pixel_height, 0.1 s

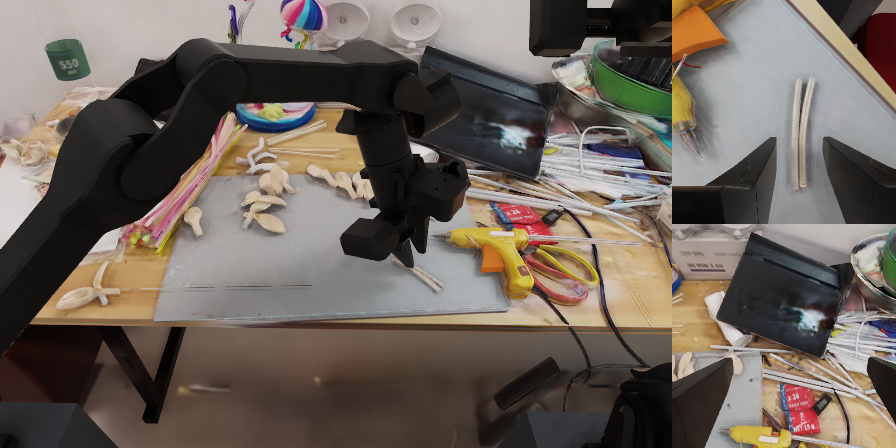R 281 180 470, 0 66 75, 100 -1 1, 86. L 114 419 383, 33 91 -24, -61 1 -79, 28. Camera 456, 2 69 72, 100 -2 0

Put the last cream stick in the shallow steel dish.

R588049276500500500500 L415257029500500501501
